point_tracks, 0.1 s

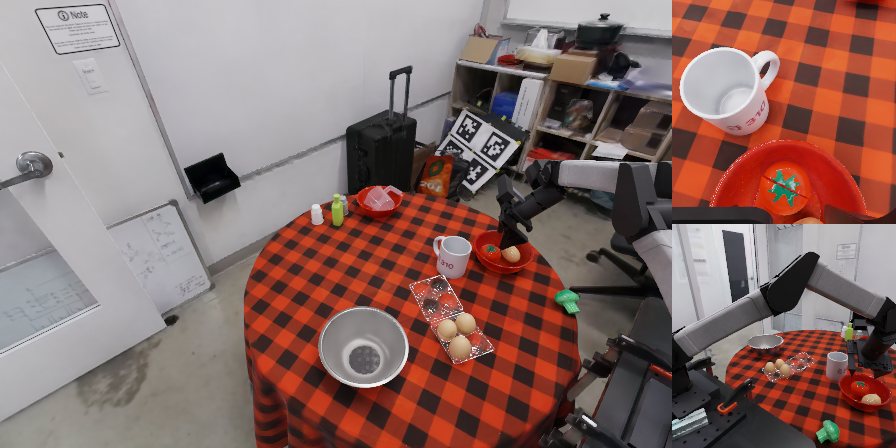R 481 41 952, -55 53 64, 30 -60 75, 73. Camera 747, -5 -78 -63
0: (542.8, 215.5, 0.874)
1: (504.4, 248.8, 0.917)
2: (501.8, 228.5, 0.986)

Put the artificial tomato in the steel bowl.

0: (542.8, 216.4, 0.874)
1: (504.4, 249.8, 0.916)
2: (501.8, 229.5, 0.986)
